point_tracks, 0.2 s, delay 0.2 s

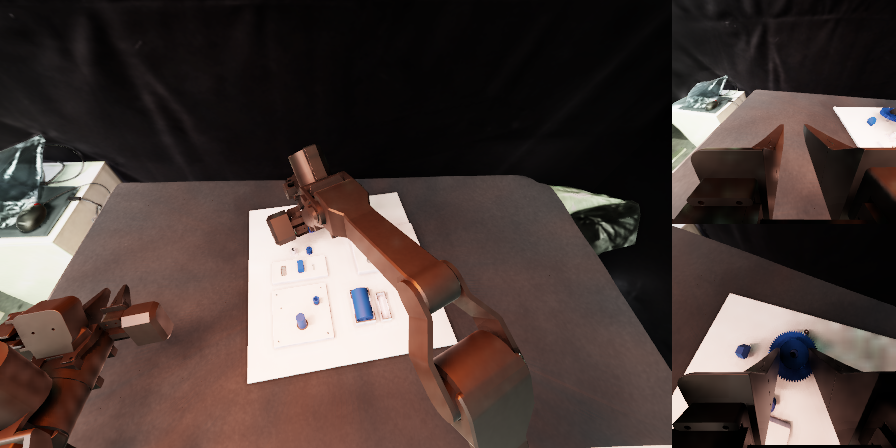R -61 -14 632, -28 5 96, 89 -37 28, 29. L -343 109 435, -20 -57 80, 98 -16 13, 23. Camera 556, 1 -59 -81
0: (320.9, 212.8, 0.517)
1: (298.8, 221.7, 0.625)
2: (318.7, 213.7, 0.639)
10: (72.4, 370.4, 0.340)
11: (129.6, 291.4, 0.438)
12: (99.7, 296.8, 0.432)

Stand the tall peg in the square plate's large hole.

0: (320.8, 214.8, 0.522)
1: (300.4, 222.8, 0.631)
2: (317.5, 215.9, 0.643)
10: (72.3, 370.4, 0.340)
11: (129.6, 291.5, 0.438)
12: (99.6, 296.9, 0.433)
